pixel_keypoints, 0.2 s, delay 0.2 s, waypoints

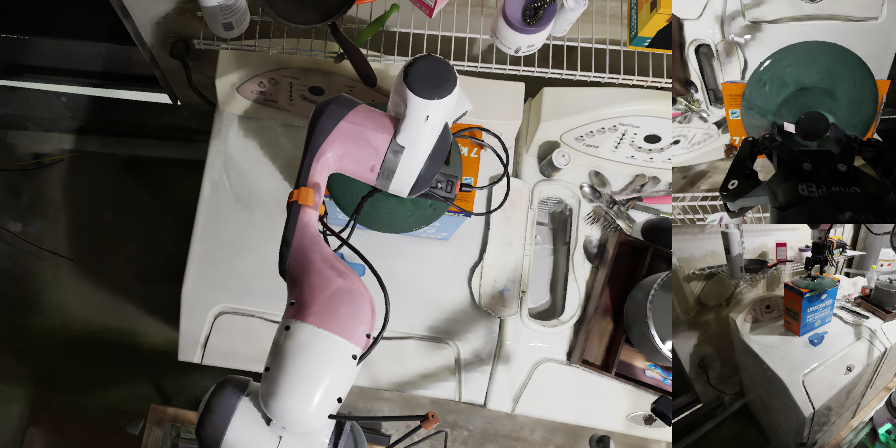R 116 -110 1149, 0 21 98, -99 -15 4, 88. Camera 1401, 0 -22 -98

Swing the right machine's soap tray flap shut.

R578373448603418453536402454
